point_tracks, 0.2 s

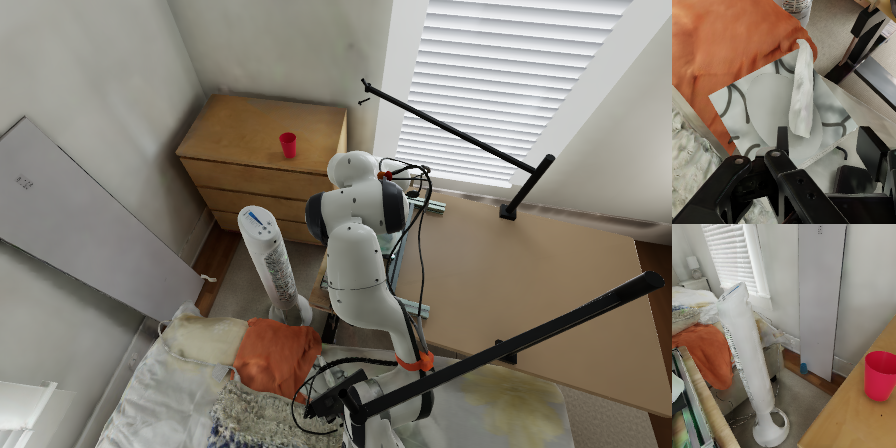R 9 461 890, -29 3 96, 86 -43 28, 53. Camera 1097, 0 -56 -83
0: (353.7, 409.7, 0.775)
1: (327.9, 394.7, 0.880)
2: (350.1, 379.8, 0.900)

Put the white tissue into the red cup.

0: (349.8, 412.5, 0.773)
1: (323.7, 395.6, 0.877)
2: (346.3, 381.4, 0.898)
